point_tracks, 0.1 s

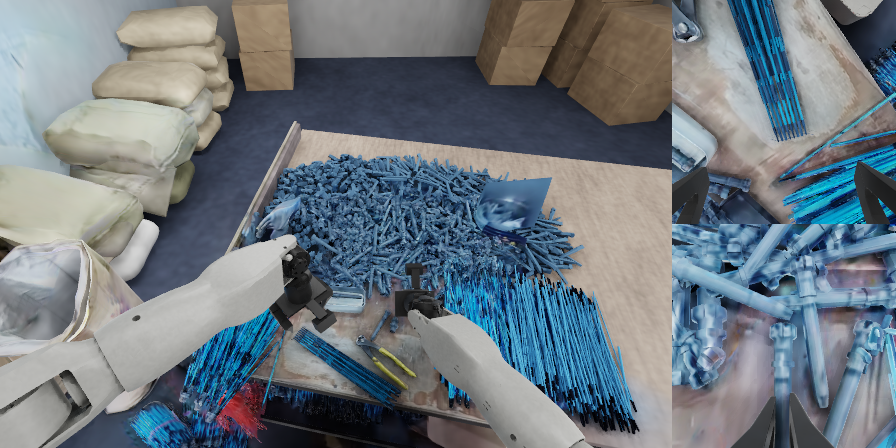R 205 210 950, 0 3 100, 100 -1 0, 8. L -72 218 786, 9 74 67, -77 48 -43, 89. Base. Camera 873, 0 -66 -75
0: (417.9, 306.4, 0.830)
1: (402.7, 297.4, 0.950)
2: (412.6, 297.3, 0.950)
10: (297.3, 284.9, 0.706)
11: (286.4, 330.2, 0.763)
12: (323.8, 302.8, 0.810)
base: (0.000, 0.000, 0.000)

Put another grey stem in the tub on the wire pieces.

0: (416.4, 300.6, 0.803)
1: (401.2, 291.9, 0.923)
2: (408.3, 291.7, 0.923)
10: (297.4, 284.9, 0.706)
11: (286.6, 330.1, 0.763)
12: (323.7, 302.9, 0.809)
